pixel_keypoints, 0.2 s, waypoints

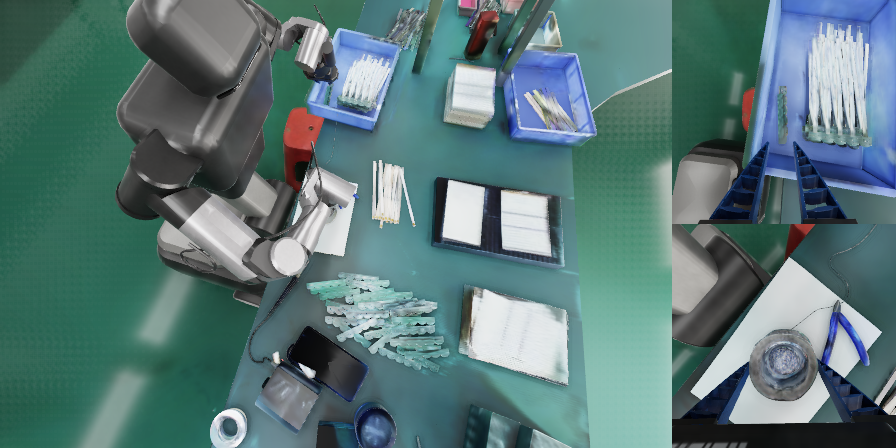R -47 -56 1098, -13 14 98, 89 -42 18, 90. L -45 -535 1195, 9 -10 99, 99 16 -7, 32. Camera 1038, 0 -38 -93

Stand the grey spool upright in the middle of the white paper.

R490466501471487500503466502 L484271500496291500481288500
